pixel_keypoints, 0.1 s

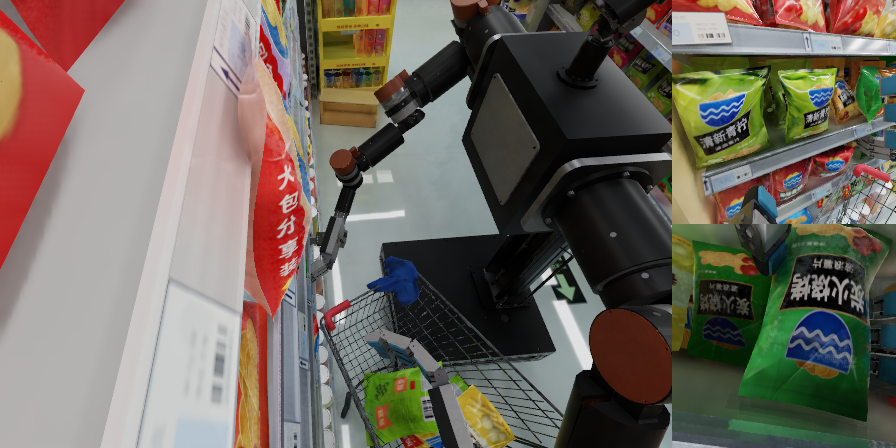R -127 82 1127, -97 -13 22, 25 -57 78, 85, tips -100 -48 146, -131 -156 145, -99 -168 142, -70 -181 139. L 89 351 632, -92 29 26, -23 -94 25, 144, tips -104 36 147, -157 205 127, -127 222 126, -94 234 127. Camera 583, 0 -57 -83

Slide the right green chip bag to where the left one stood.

R496548499455555503465527496t500500500i500500500m500500500r500500500 L619782500538723501563869499t500500500m500500500r500500500
